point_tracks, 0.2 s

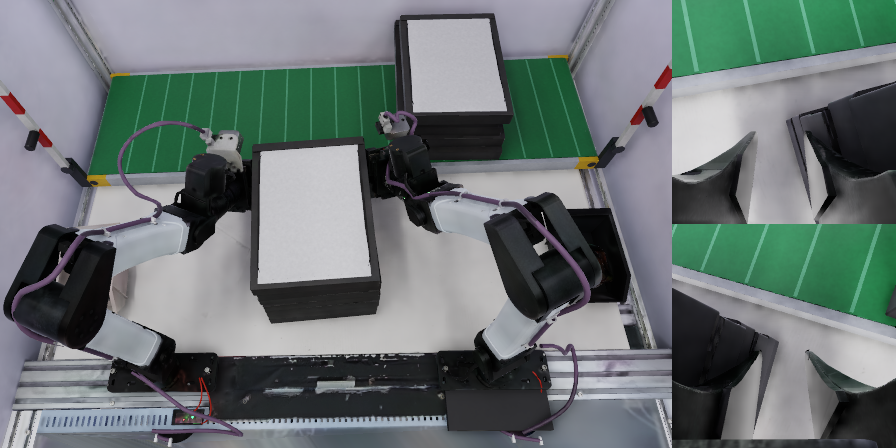R 82 -101 1023, -36 -42 83, 93 -24 28, 36. L -180 -75 1028, 27 -46 85, 96 7 -27, 38. Camera 953, -4 -46 -89
0: (402.2, 197.3, 0.923)
1: (362.7, 178.6, 1.015)
2: (387.2, 172.7, 1.031)
10: (223.8, 213.5, 0.927)
11: (263.0, 188.9, 1.020)
12: (237.8, 187.4, 1.036)

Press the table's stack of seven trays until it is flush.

0: (401.1, 194.8, 0.922)
1: (360.8, 176.5, 1.014)
2: (385.8, 170.4, 1.030)
10: (223.9, 208.5, 0.922)
11: (264.9, 183.7, 1.012)
12: (239.6, 181.4, 1.029)
